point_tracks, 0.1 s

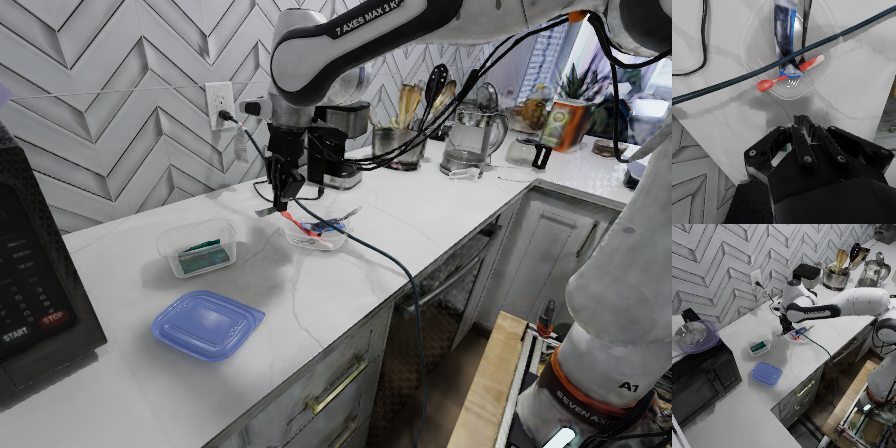R -117 -42 683, -17 87 46, 56 47 -68, 17. Camera 446, 5 -85 -52
0: (285.9, 148.2, 0.628)
1: (276.4, 200.3, 0.696)
2: (284.1, 207.8, 0.671)

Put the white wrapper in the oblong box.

0: (238.4, 146.8, 0.603)
1: (234.5, 203.1, 0.663)
2: (237.6, 207.3, 0.649)
